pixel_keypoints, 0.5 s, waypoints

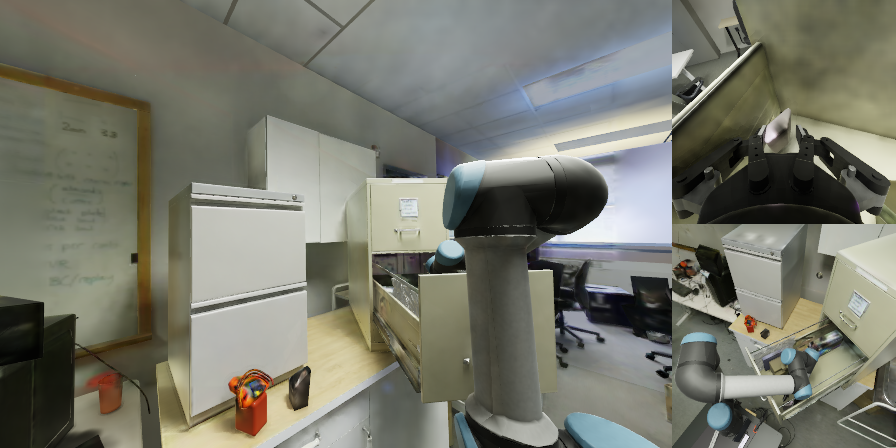R 482 331 666, 42 65 -64, -89 14 -43, 45. Camera 543, -2 -100 3

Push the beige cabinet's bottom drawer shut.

R634618499669670486664675512
